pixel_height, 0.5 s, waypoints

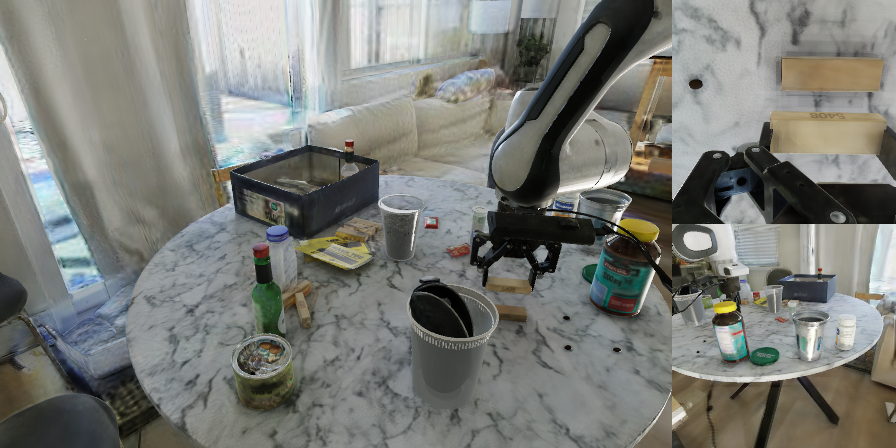R 294 458 645, 0 100 1, -98 -1 22, 75. Camera 499, -1 45 89, 100 3 0

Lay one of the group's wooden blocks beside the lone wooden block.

R502285036500500499460
